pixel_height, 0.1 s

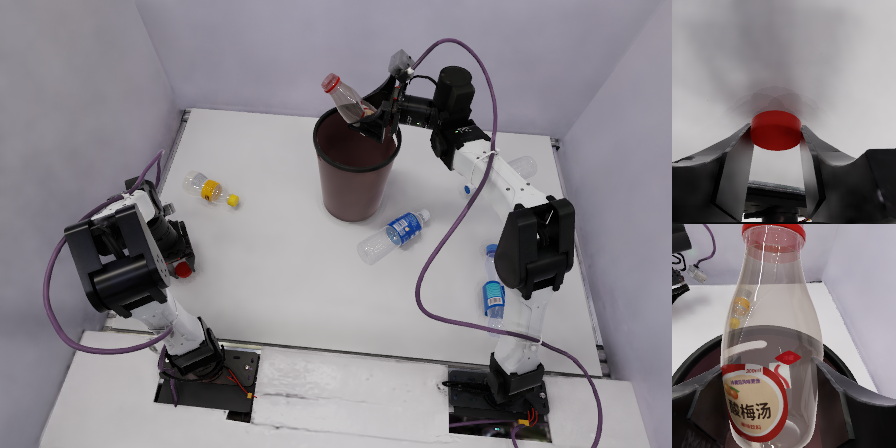R 55 589 617, -97 2 26, 26 -10 96, 56. L -354 877 387, 2 100 3, 90 -3 43, 39. Camera 900, 2 86 51, 100 -2 0

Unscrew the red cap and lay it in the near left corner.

R358113311500500500459 L181271019497500502526
